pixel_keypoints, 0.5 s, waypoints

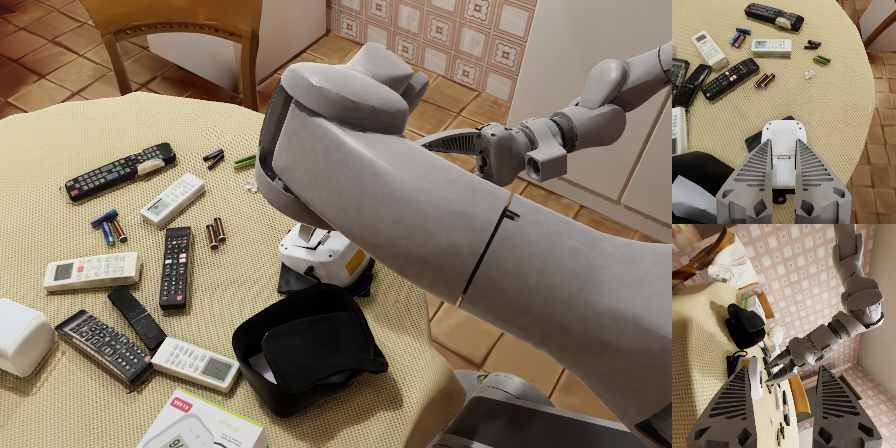R 136 -62 998, -90 33 -28, -17 -86 -47, 119. L -34 2 1048, -28 51 81, 54 -61 57, 42. Camera 865, 0 -66 -75

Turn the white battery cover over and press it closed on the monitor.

R652405500592500501582376499 L500449505487495502471524508
